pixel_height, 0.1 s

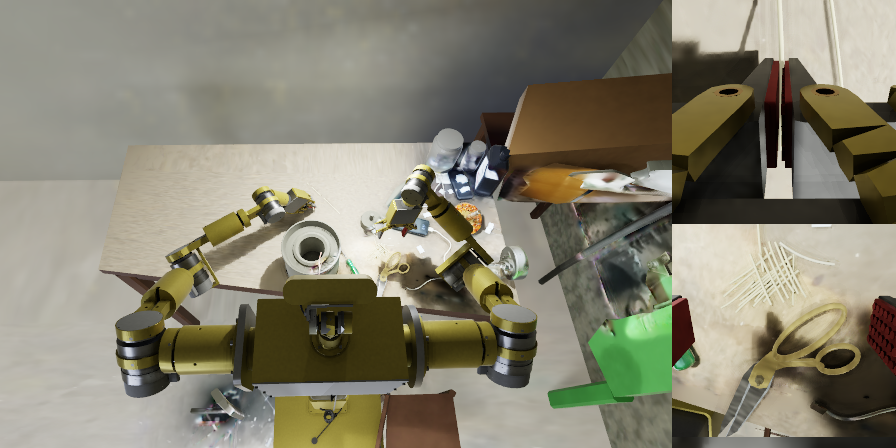R 222 1254 619, -13 99 -7, 98 14 15, 81. L -66 1336 787, 42 83 38, 74 -55 39, 1. Camera 1372, 2 88 47, 100 -2 0

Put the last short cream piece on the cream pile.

R391236118500500500501 L312206036500500500499
